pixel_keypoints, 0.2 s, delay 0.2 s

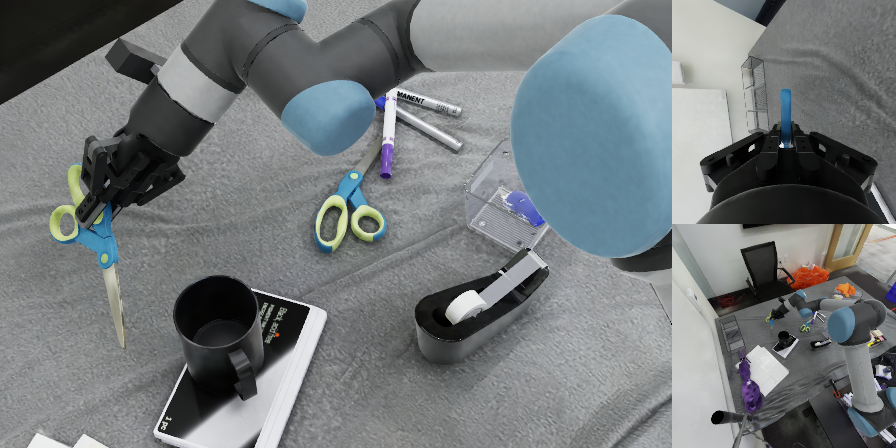R -248 -14 937, -64 72 26, 51 14 85, 12. Camera 862, 0 -61 -80

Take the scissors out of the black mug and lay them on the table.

R345427590269542579282547567
